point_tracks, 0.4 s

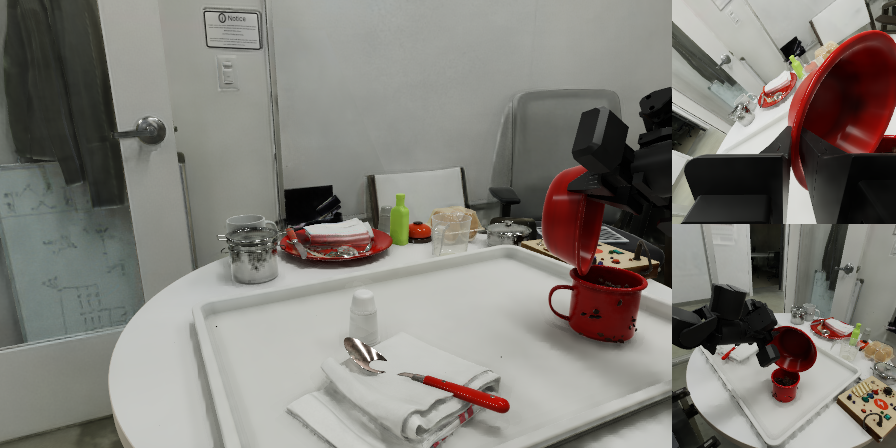R 302 -45 554, -44 12 89, 82 47 34, 3. Camera 321, -3 -97 -26
0: (688.8, 165.4, 0.447)
1: (572.7, 183.2, 0.550)
2: (584.3, 192.4, 0.558)

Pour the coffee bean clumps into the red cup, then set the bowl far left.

0: (593.6, 127.1, 0.476)
1: (512.3, 182.8, 0.574)
2: (524.9, 185.0, 0.580)
